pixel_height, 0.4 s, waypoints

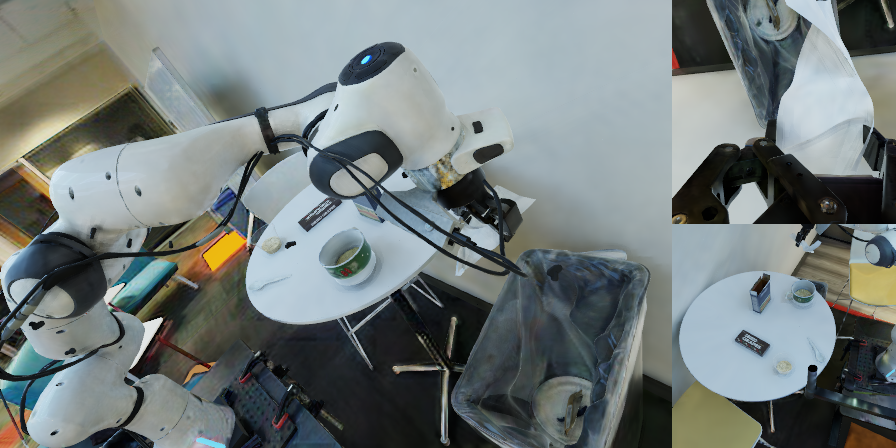R 59 397 430, 17 97 18, -51 -7 86, 65. Camera 509, -29 50 81, 86 50 0

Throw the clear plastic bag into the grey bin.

R499220111504502496460
